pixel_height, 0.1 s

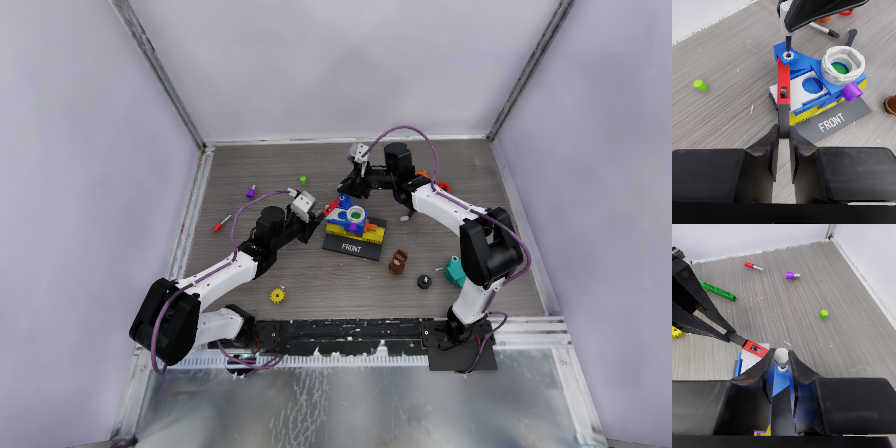R -6 759 548, -94 26 23, 24 -1 97, 17. L -87 816 468, 62 34 71, 75 0 -66, 14. Camera 956, -3 87 49, 100 3 0

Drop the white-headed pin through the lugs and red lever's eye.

R342186198500500500483 L315219141502509499486
